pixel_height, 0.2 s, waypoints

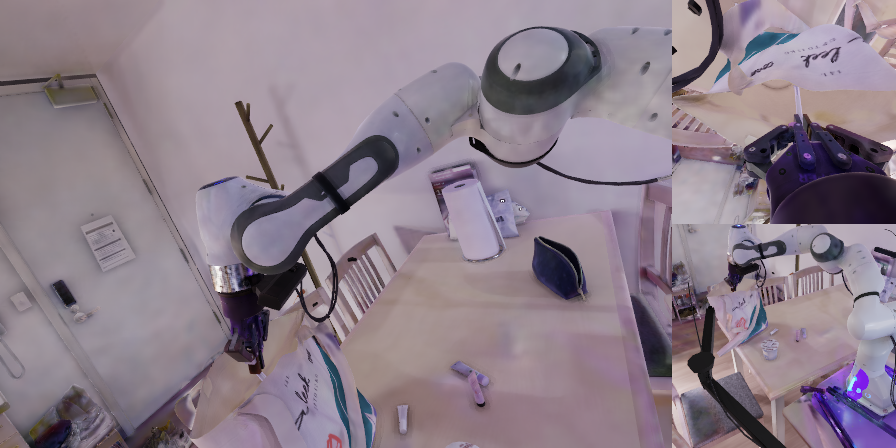R -288 331 550, -25 97 1, -22 -5 -98, 9. Camera 624, -9 23 97, 93 36 0

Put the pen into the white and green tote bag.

R261387245499498495491
